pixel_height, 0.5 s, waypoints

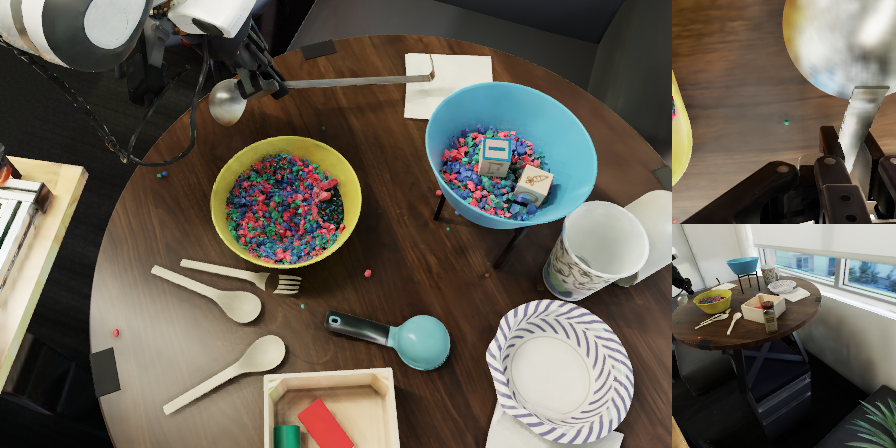R -74 595 498, 42 90 9, -22 0 98, 13. Camera 668, 0 89 45, 100 0 0

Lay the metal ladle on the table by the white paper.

R274087071500500500487
